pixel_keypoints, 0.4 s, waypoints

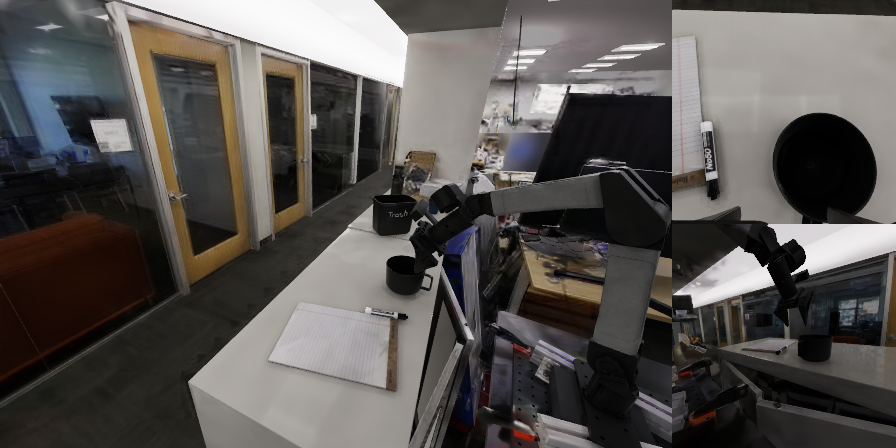R 253 116 801, -58 55 60, 45 -40 80, 74. Camera 558, 3 -92 -40

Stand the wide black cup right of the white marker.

R626518478587564476593539479
